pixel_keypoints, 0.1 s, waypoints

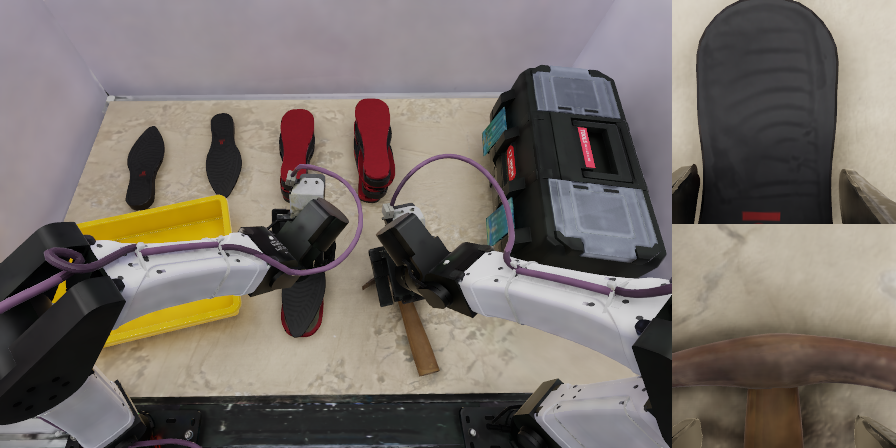R 123 117 707, -10 4 99, 97 -21 11, 65. L -56 41 727, 3 -26 97, 100 3 -2, 57. Camera 694, 0 -49 -87

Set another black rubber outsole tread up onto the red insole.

R586605500545598499584584500 L464566499481533500461532499
